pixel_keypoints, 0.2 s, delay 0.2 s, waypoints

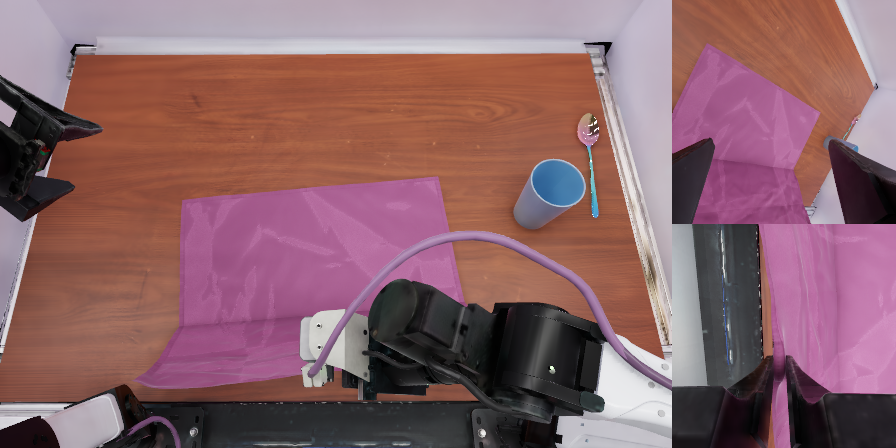R 38 169 600, -61 27 74, 2 -93 36, 8. L -326 -85 618, 21 -35 91, 58 -71 -40, 87. Camera 851, 0 -38 -92

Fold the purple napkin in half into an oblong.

R609544525536594526536571521 L158436501255347502223446501
